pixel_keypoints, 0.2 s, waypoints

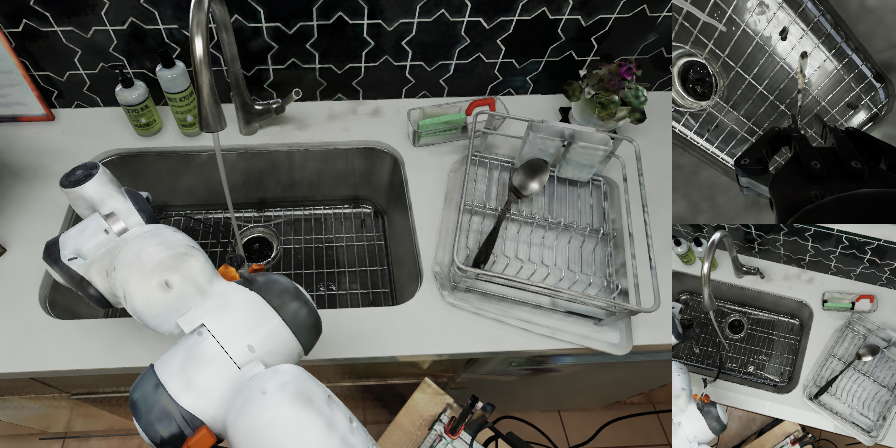R -408 113 1001, 7 58 81, -72 59 -36, 33. Camera 993, 0 -54 -84

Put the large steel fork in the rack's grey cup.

R302528503333562500315580503
